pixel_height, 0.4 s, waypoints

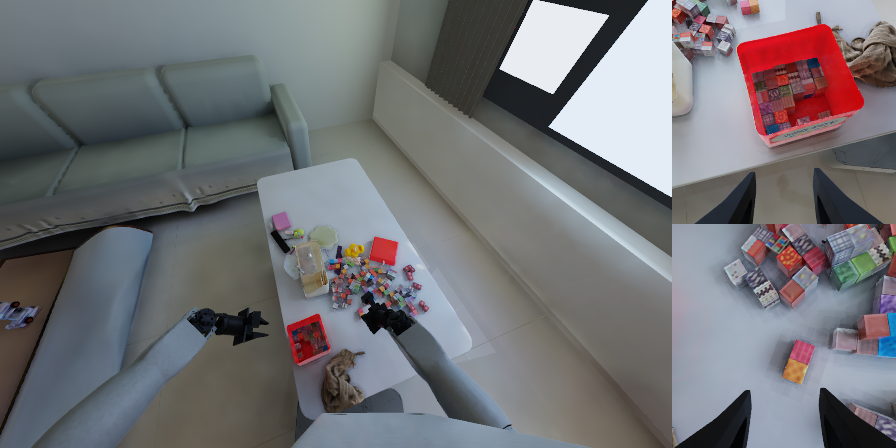R 120 958 263, -41 83 38, 77 9 63, 41. L -251 840 181, 69 72 5, 9 -1 -100, 35. Base. Camera 1059, 0 80 61, 100 1 0

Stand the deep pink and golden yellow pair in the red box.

R365317074487520486501 L265329219500500500501 B500500500
